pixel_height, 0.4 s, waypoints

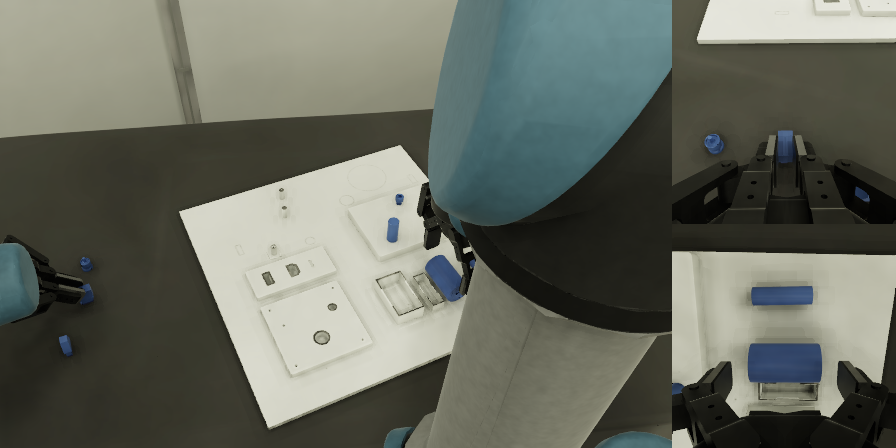R 154 649 544, 0 100 0, 44 0 -90, 78. L -342 657 507, 65 70 30, 42 0 -91, 11. Camera 700, 1 72 69, 100 -1 0

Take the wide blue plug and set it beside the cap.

R447275030499500501501 L069291038500500500489
